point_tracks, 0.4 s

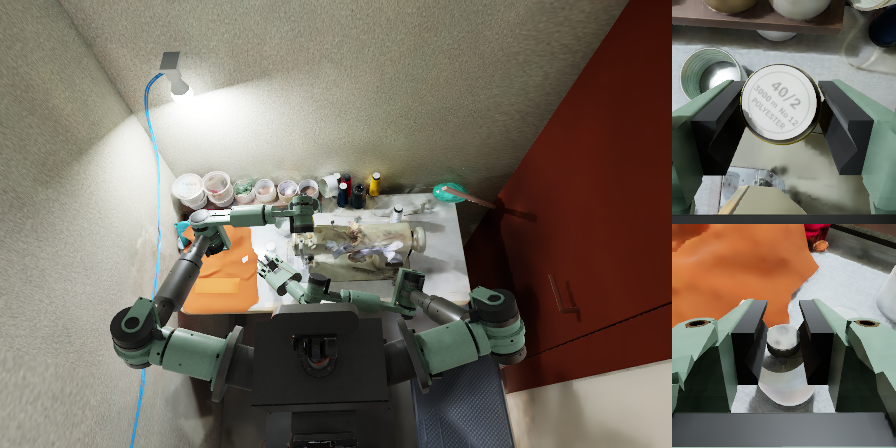R -265 137 1451, -57 -33 75, 74 -59 31, 18. L -112 -46 1446, -5 7 100, 99 -12 6, 39. Camera 1428, -1 -48 -88
0: (279.4, 274.8, 1.361)
1: (260.1, 264.2, 1.445)
2: (268.5, 257.7, 1.457)
10: (304.7, 208.1, 1.327)
11: (313.6, 210.6, 1.448)
12: (297.6, 212.5, 1.445)

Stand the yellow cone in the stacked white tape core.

0: (279.1, 274.4, 1.362)
1: (260.4, 263.2, 1.446)
2: (267.4, 257.7, 1.456)
10: (283.9, 213.7, 1.318)
11: (291.4, 215.7, 1.440)
12: (277.3, 219.1, 1.433)
